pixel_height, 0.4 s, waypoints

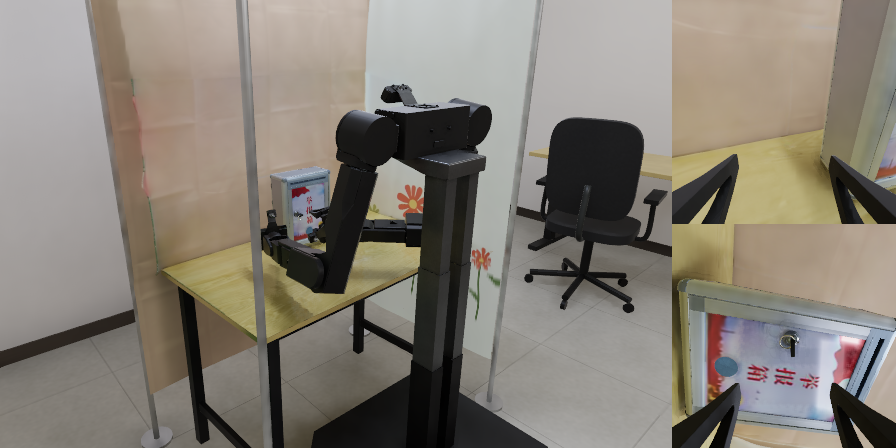R -77 595 1665, -70 3 72, -15 -98 -11, 69. L -245 609 1604, -40 -1 91, 91 0 40, 70. Base. Camera 737, 0 34 94, 100 0 0

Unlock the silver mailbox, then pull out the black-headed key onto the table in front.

R309218151500502502461 L265231127500500500501 B500500500
